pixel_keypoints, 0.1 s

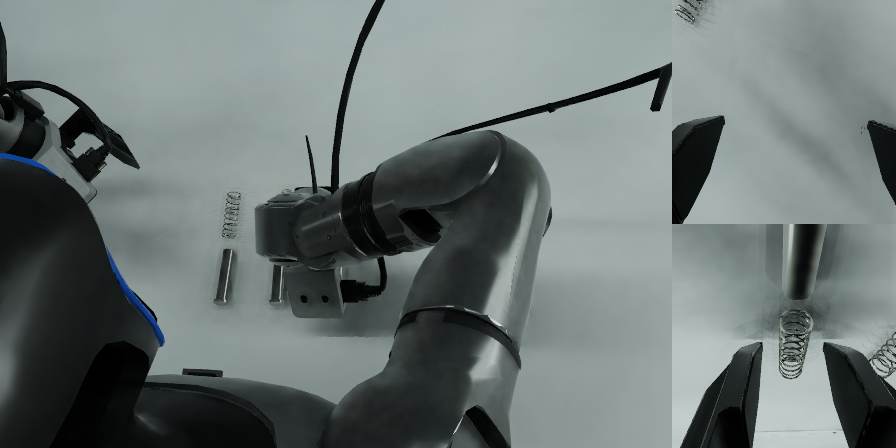R 3 -9 768, 25 -7 96, -97 2 26, 34. L -245 -36 779, 44 38 81, -74 67 8, 81. Camera 708, -25 -35 -90

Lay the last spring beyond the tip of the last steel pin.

R468499498531487497476489499 L178368500234498500302400500
